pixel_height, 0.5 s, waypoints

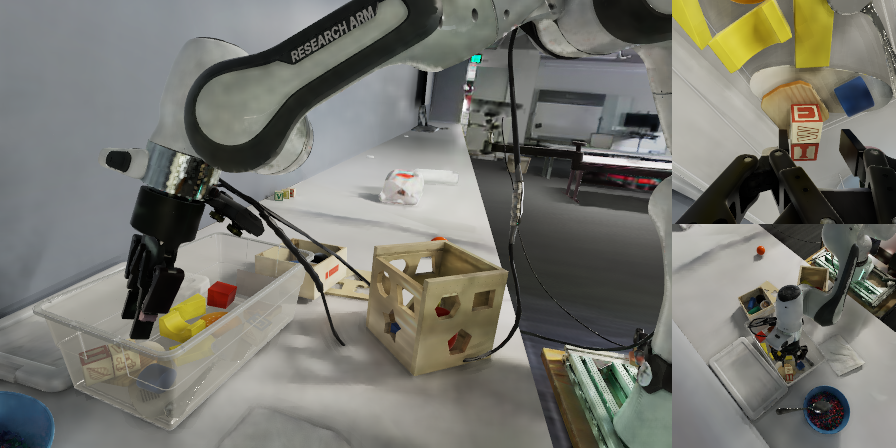R -227 280 460, -25 95 -18, 59 0 -81, 48. Camera 357, 2 29 96, 100 -8 0

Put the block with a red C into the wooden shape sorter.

R127335056497503503500
